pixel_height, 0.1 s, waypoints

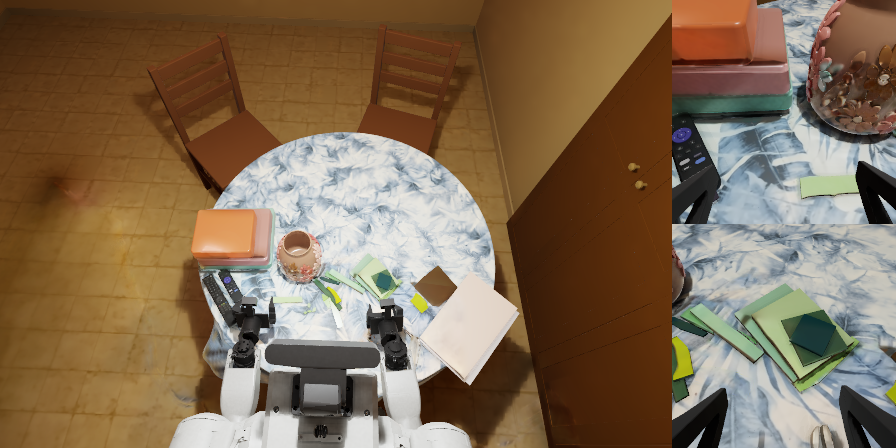R 164 1281 404, -10 50 86, 99 0 11, 71. L -246 1275 422, 4 40 92, 100 -1 -4, 89. Camera 1401, 1 87 49, 100 -1 0

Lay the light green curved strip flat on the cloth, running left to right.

R373306116500501499495 L258300124
